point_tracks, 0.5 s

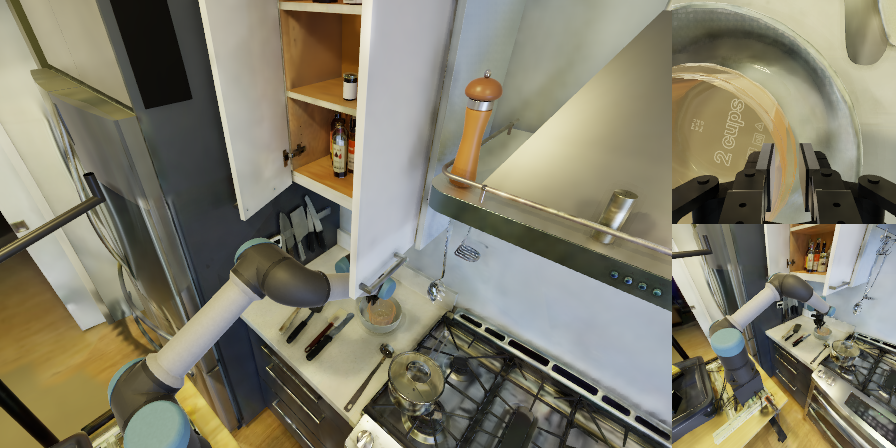R 146 317 1398, 8 85 51, -73 -31 61, 16. Camera 1154, 0 -81 -58
0: (370.4, 277.8, 1.337)
1: (374.5, 301.9, 1.388)
2: (367.7, 298.1, 1.409)

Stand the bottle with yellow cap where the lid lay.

0: (370.3, 277.1, 1.336)
1: (374.8, 301.4, 1.386)
2: (367.4, 297.3, 1.409)
